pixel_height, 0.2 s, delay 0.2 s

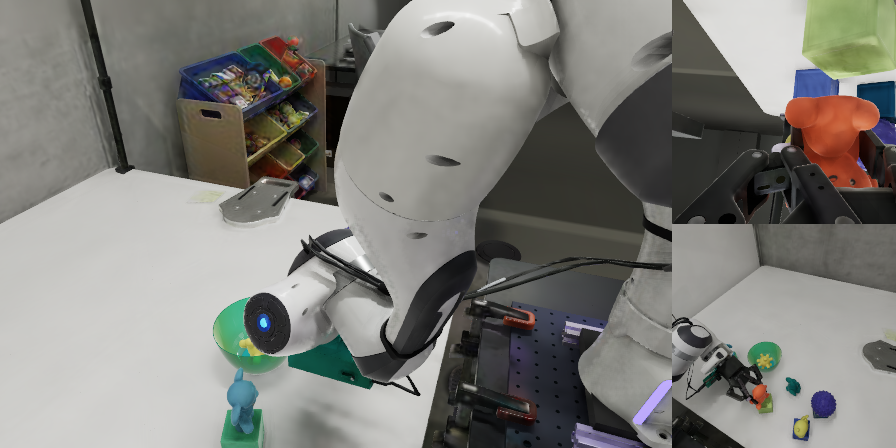R 59 540 628, 40 54 74, -90 10 42, 44. Camera 657, 0 52 85, 100 0 0

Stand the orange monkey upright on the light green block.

R363299113506501507460
